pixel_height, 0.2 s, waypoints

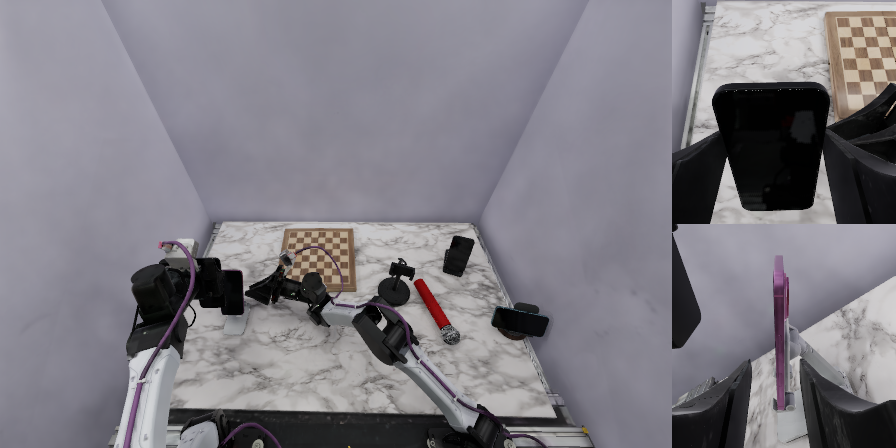R -263 752 458, -96 -24 17, 0 58 82, 37. L -344 616 423, 1 30 95, 100 -2 -1, 71. Camera 884, 0 71 70, 100 1 0

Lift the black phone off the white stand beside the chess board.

R254284133499508504501 L206269284507501502484
